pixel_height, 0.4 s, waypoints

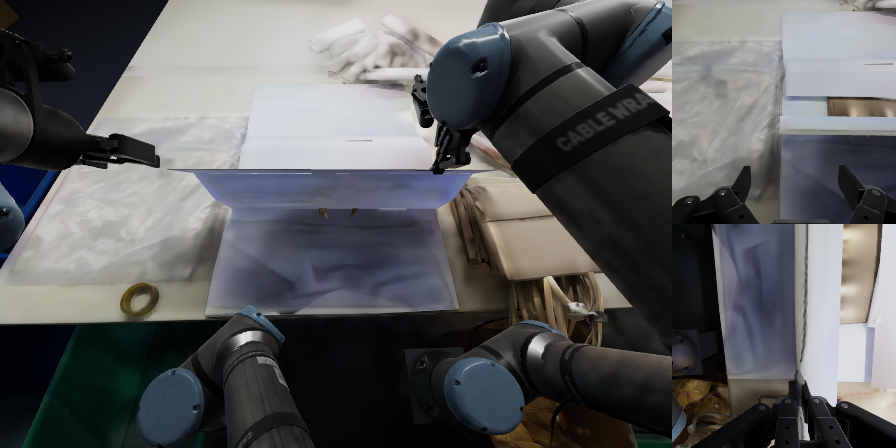R 223 407 352, 1 100 -6, -1 6 100, 8. L -347 328 291, 1 87 49, 100 -1 1, 87. Camera 751, 1 88 47, 100 -1 0

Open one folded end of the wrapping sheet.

R440182334501500500492
